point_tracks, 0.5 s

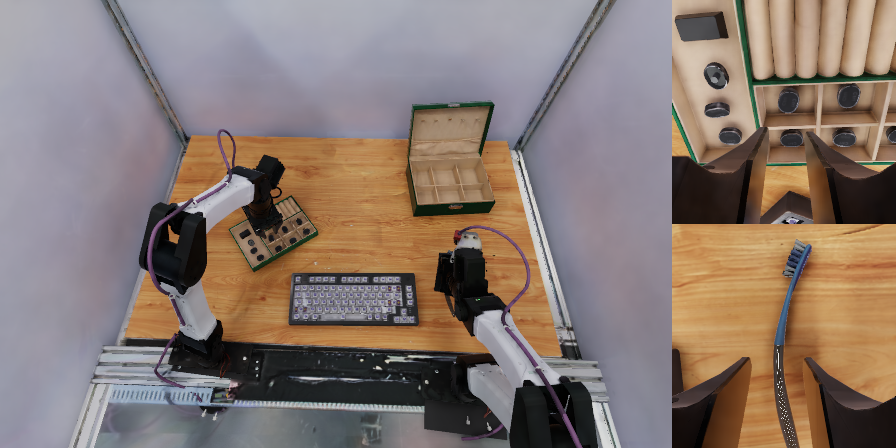R 295 137 965, 8 -29 95, 100 7 -6, 40. L -190 20 1037, -12 32 94, 86 -44 26, 27. Camera 954, -3 -51 -86
0: (459.1, 298.0, 0.851)
1: (436.6, 275.1, 0.967)
2: (459.7, 276.9, 0.963)
10: (266.1, 216.5, 0.924)
11: (276.1, 227.3, 1.043)
12: (261.0, 234.8, 1.030)

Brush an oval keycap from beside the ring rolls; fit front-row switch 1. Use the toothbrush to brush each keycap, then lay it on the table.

0: (458.9, 298.1, 0.851)
1: (436.5, 275.5, 0.968)
2: (459.6, 277.4, 0.964)
10: (265.4, 215.3, 0.930)
11: (275.3, 226.2, 1.049)
12: (260.7, 233.8, 1.037)
